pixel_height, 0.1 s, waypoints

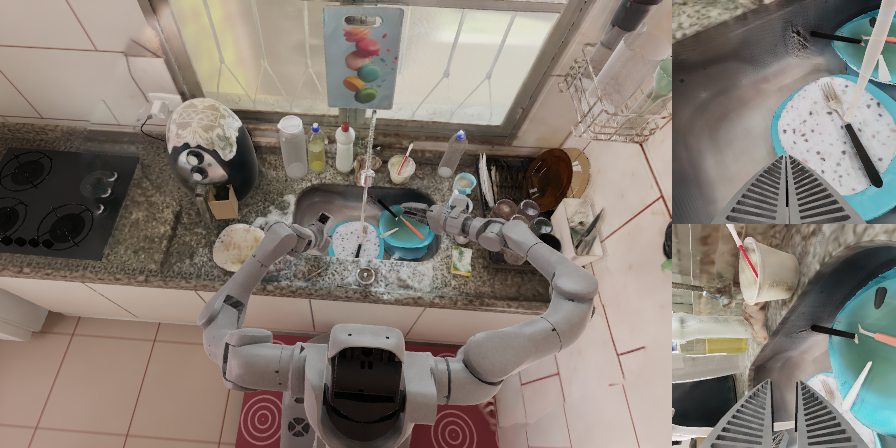R 256 1198 719, -68 49 54, 39 87 -31, 25. L -21 1305 665, 26 85 46, 82 6 -57, 0. Camera 1420, 0 88 48, 100 -1 0

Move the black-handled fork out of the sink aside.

R406210222500500500501 L330238112499500500500
